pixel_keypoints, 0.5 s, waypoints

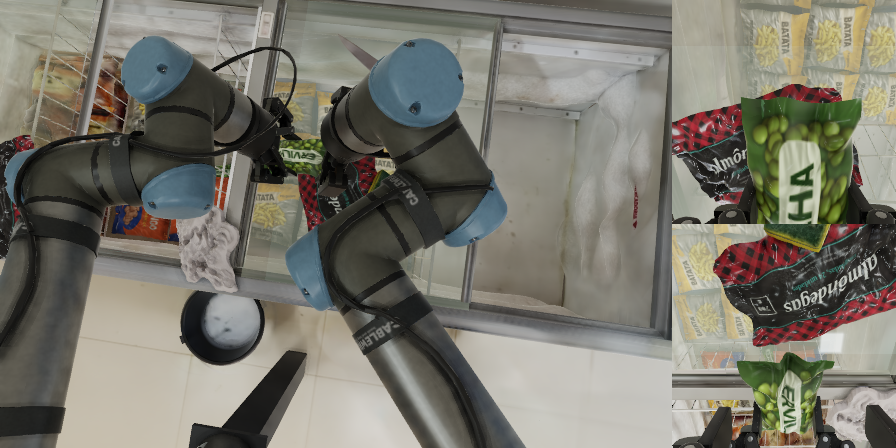R -18 -113 644, -28 5 96, -13 99 -9, 88. L -78 -121 718, 39 15 91, 14 -99 10, 57. Camera 1343, -6 -10 -99

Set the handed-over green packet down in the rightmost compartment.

R497380601482362584475451585 L423366495463387492460416498
